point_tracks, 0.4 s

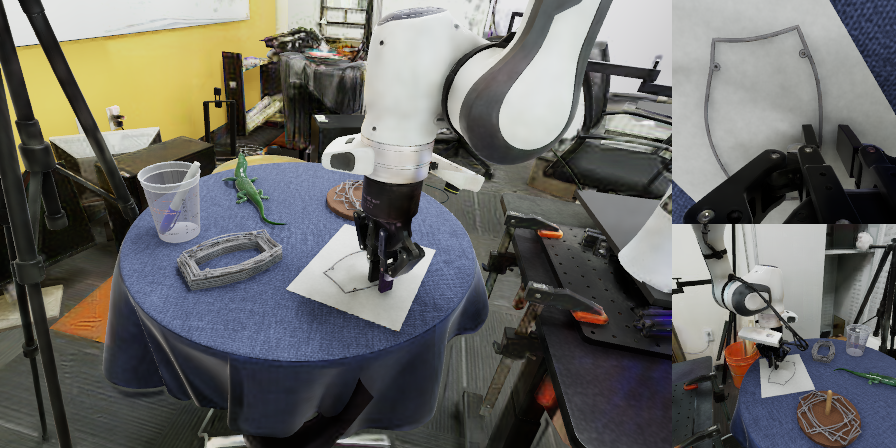R 65 80 577, -4 86 50, 48 46 -75, 23. Camera 378, 6 -85 -52
0: (389.5, 205.8, 0.517)
1: (372.7, 270.5, 0.593)
2: (389.3, 286.9, 0.561)

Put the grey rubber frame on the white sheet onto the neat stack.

0: (386.9, 206.9, 0.516)
1: (369.0, 270.6, 0.593)
2: (385.2, 287.5, 0.562)
